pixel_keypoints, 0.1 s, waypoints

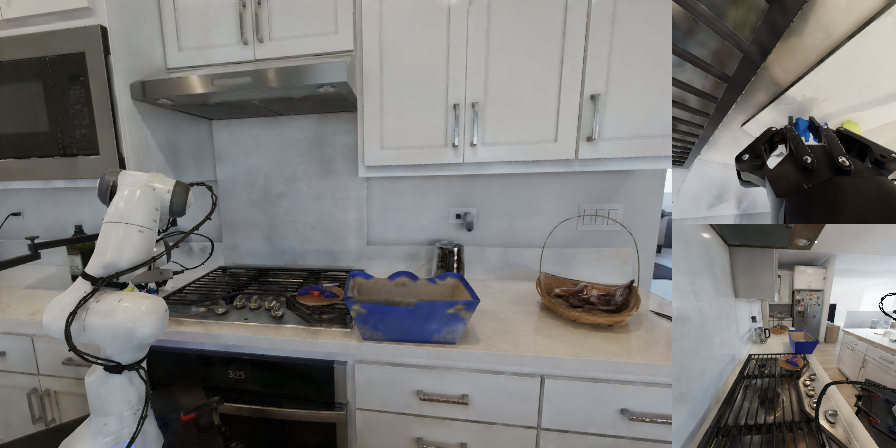R -767 285 1359, -21 83 52, -87 9 -49, 29. Camera 519, -3 -99 -17

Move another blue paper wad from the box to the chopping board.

R316569496321601492315602502
